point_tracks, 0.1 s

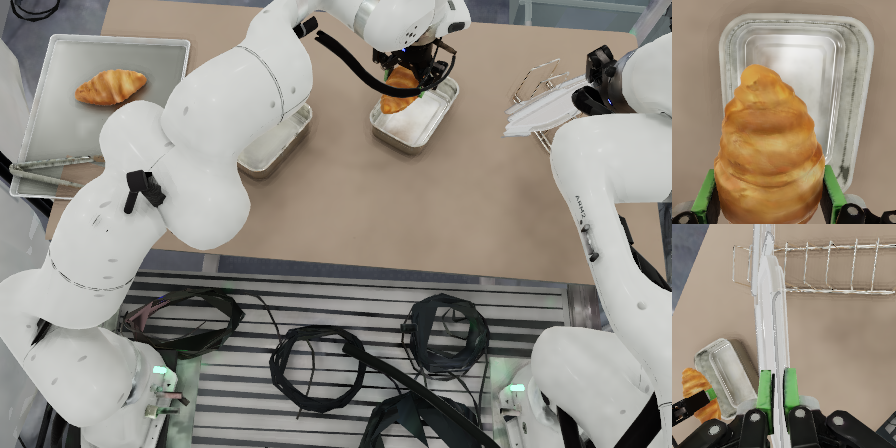R 393 -189 910, 9 -12 99, 49 87 6, 5. L 133 -269 1180, -1 38 93, 86 48 -19, 63. Camera 1114, 1 -37 -93
0: (630.6, 89.2, 0.791)
1: (595.8, 89.7, 0.909)
2: (603.7, 104.8, 0.911)
10: (412.6, 44.1, 1.069)
11: (423.7, 93.9, 1.172)
12: (386.2, 75.2, 1.187)

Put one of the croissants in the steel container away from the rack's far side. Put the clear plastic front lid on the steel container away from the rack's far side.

0: (629.2, 90.6, 0.791)
1: (594.8, 91.1, 0.909)
2: (601.0, 103.2, 0.911)
10: (417.1, 43.6, 1.070)
11: (418.8, 88.8, 1.177)
12: (399.5, 79.0, 1.185)
